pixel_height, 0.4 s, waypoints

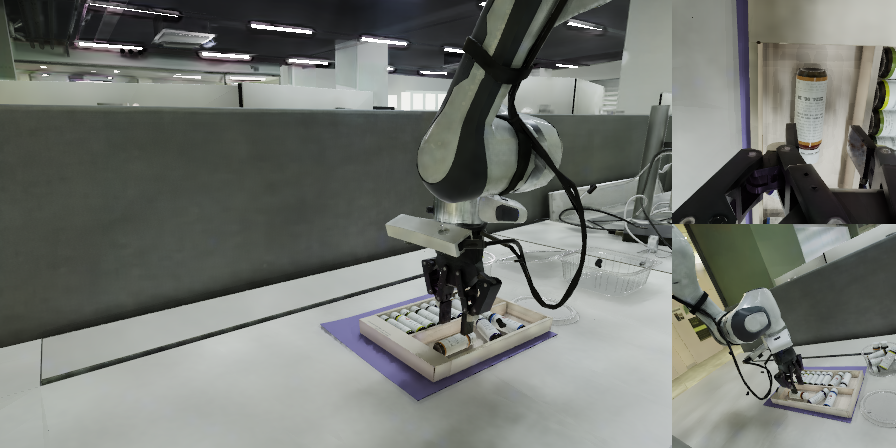R 188 300 614, -1 100 0, -54 -1 84, 37. Camera 350, 0 22 98, 100 1 0

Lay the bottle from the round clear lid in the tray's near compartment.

R462284115500500498501
